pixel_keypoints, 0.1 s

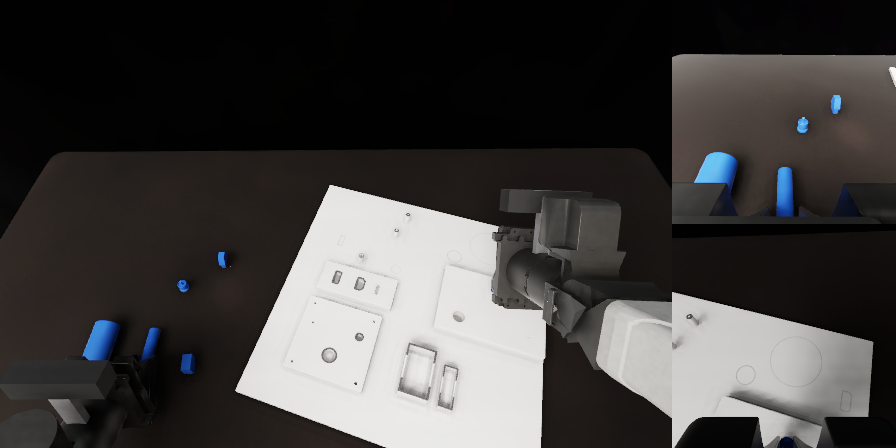R 236 89 575, 3 -12 99, 100 4 -3, 9. L -262 191 542, 0 -58 82, 100 -1 -1, 25. Camera 559, -1 -59 -80

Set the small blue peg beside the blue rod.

R724608396673561417688563416 L252836437313685437282685438
